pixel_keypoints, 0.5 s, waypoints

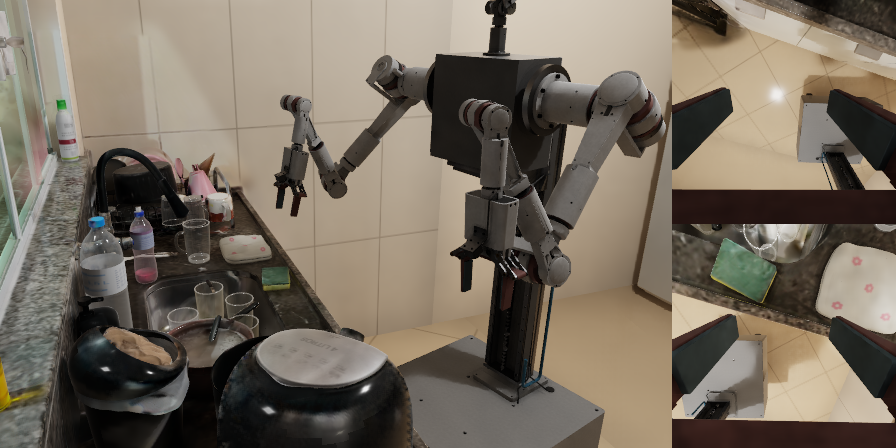R -149 -34 1720, -18 96 21, -57 -28 77, 78. L 262 133 1014, 3 94 33, -59 -25 77, 78. Base. Head 0 26. Camera 730, 0 -94 -34

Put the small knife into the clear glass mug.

R457424500 L652517500 B524508512
